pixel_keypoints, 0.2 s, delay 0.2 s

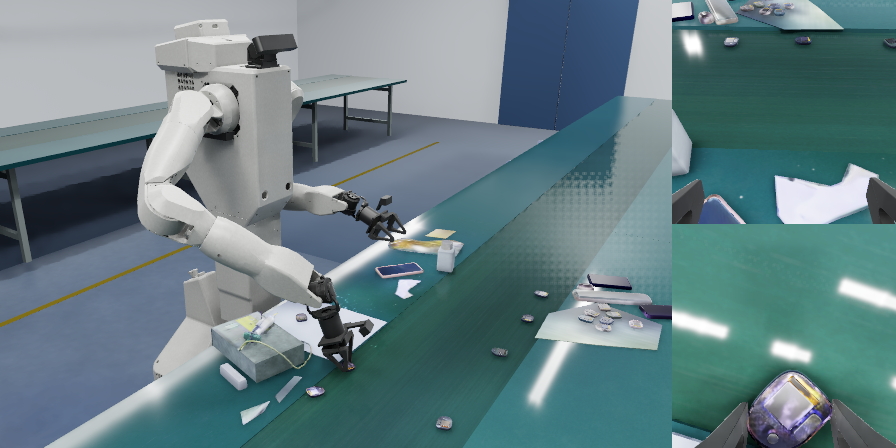R 26 366 1597, 33 92 22, -27 32 -91, 44. L 209 37 2064, 78 53 -34, -54 28 -79, 89. Camera 904, 0 -94 -34

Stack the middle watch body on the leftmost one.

R490628510507680510503696514
